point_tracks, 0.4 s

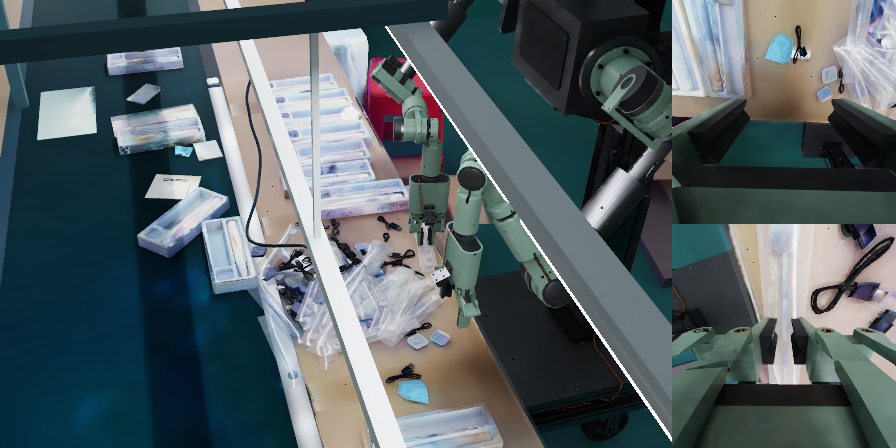R 230 43 2155, 1 79 61, -100 3 -3, 14. L 238 177 1691, -2 79 61, -28 -59 76, 75. Base. Head -15 54. Camera 1363, 0 -80 -61
0: (428.1, 203.1, 2.082)
1: (431.8, 240.5, 2.156)
2: (418.8, 240.9, 2.155)
10: (460.1, 266.3, 1.617)
11: (444.7, 296.0, 1.727)
12: (463.1, 327.5, 1.654)
base: (0.000, 0.000, 0.000)
head: (-0.261, 0.940)

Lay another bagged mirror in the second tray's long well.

0: (426.8, 179.7, 2.053)
1: (427.6, 219.0, 2.125)
2: (419.7, 218.9, 2.125)
10: (460.1, 266.2, 1.618)
11: (444.7, 295.9, 1.727)
12: (463.1, 327.5, 1.655)
head: (-0.260, 0.938)
